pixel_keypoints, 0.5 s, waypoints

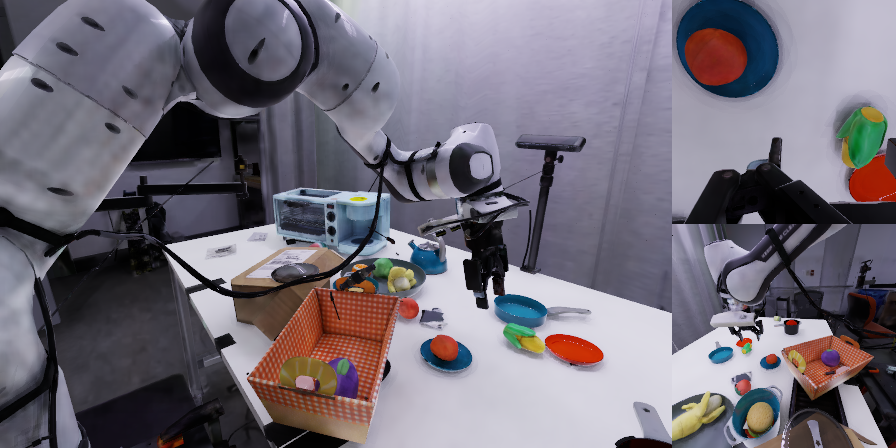R 313 153 666, 16 98 10, 73 -19 66, 76. Camera 446, -4 -96 -27

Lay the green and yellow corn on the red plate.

R660535542664630533683608519
